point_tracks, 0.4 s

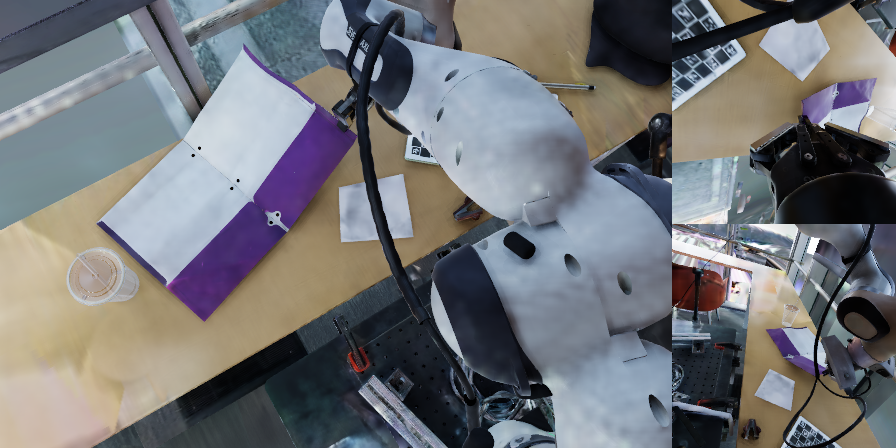R 17 -185 946, -34 44 83, -62 56 -55, 2. Camera 989, 0 -25 -97
0: (371.5, 79.3, 0.847)
1: (349.0, 120.6, 0.953)
2: (341.6, 126.1, 0.940)

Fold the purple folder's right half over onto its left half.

0: (371.7, 80.6, 0.850)
1: (348.9, 122.1, 0.955)
2: (342.3, 127.0, 0.944)
